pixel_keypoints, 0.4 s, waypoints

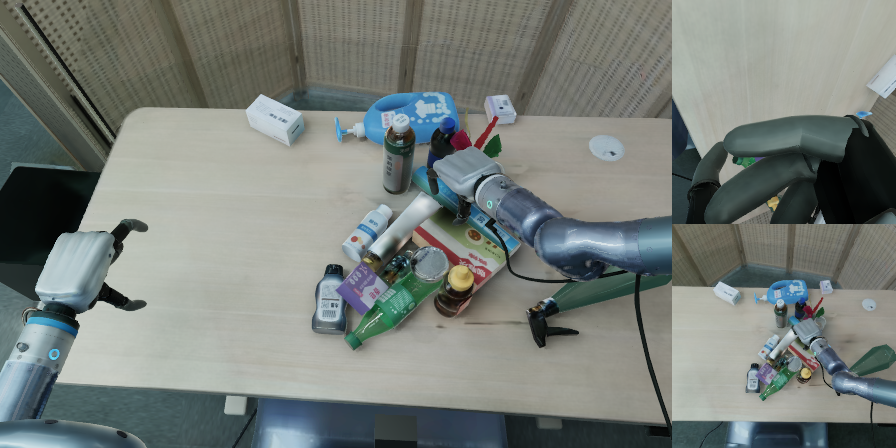R 198 -34 818, -37 61 70, -43 -78 46, 62, tips -45 82 122, -60 134 133, -60 81 85, -70 68 75, -75 71 47. L -295 65 690, 46 9 88, -5 -99 13, 99, tips -9 65 137, 0 155 137, 8 93 80, 28 73 79, 49 83 86. Camera 850, -6 -50 -86

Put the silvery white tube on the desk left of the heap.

R602428610577514600558469591i500499500
